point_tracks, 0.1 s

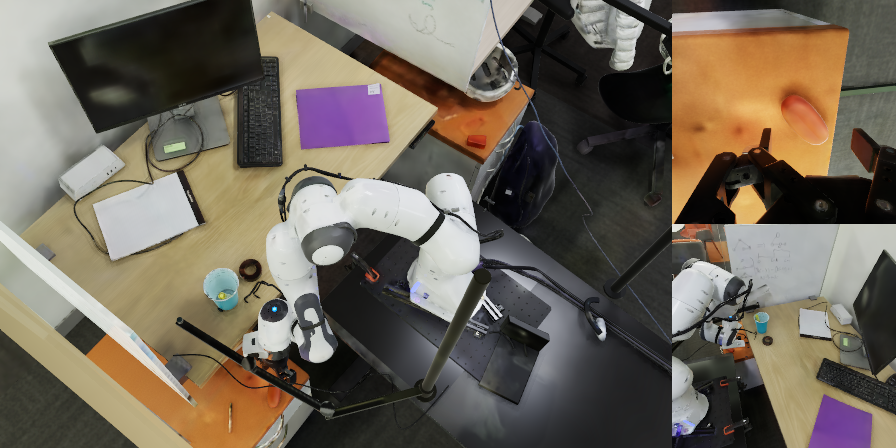R -176 450 1887, -6 67 74, 76 51 -41, 78. Camera 1733, 0 -46 -89
0: (275.3, 356.5, 1.798)
1: (263.9, 367.7, 1.907)
2: (287.8, 388.1, 1.867)

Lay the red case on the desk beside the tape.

0: (277.2, 361.0, 1.813)
1: (266.2, 371.3, 1.923)
2: (290.6, 391.1, 1.884)
